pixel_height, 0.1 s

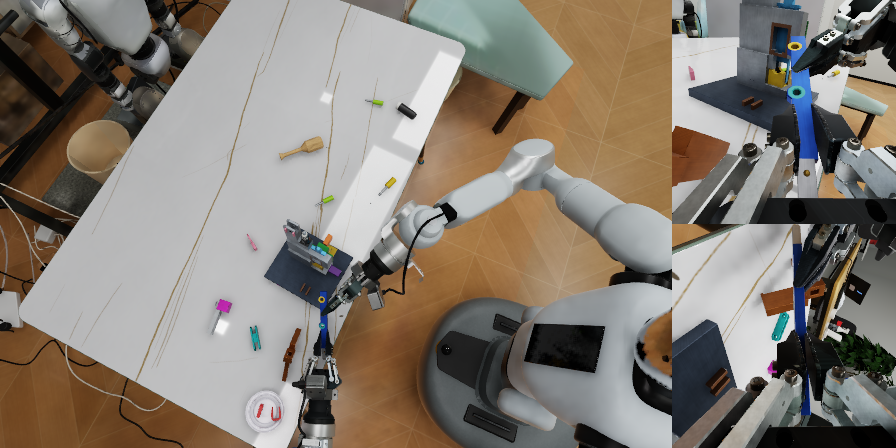R -27 1008 114, -72 41 -56, -17 -89 -43, 8. L -28 1028 65, 5 6 100, 99 -12 -4, 16. Camera 1100, 0 95 31, 100 0 0

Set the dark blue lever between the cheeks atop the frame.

R324312092500500500515 L324334072500500500484
